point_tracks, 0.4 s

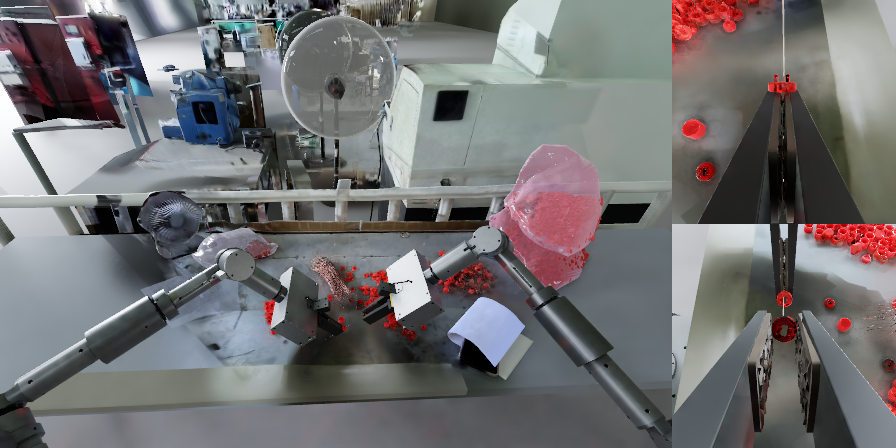R 76 204 717, -70 59 40, -1 -57 82, 11. L 0 244 745, 71 58 41, 0 58 -82, 0. Base. Camera 694, 0 -82 -58
0: (412.8, 287.6, 0.669)
1: (370.7, 320.5, 0.704)
2: (369.4, 309.4, 0.730)
10: (296.8, 304.5, 0.695)
11: (335.9, 332.6, 0.736)
12: (335.8, 325.3, 0.753)
base: (0.000, 0.000, 0.000)

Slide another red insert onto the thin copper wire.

0: (410.7, 288.2, 0.670)
1: (368.6, 320.1, 0.707)
2: (367.6, 310.8, 0.729)
10: (296.8, 304.7, 0.695)
11: (335.8, 332.7, 0.736)
12: (335.8, 325.4, 0.753)
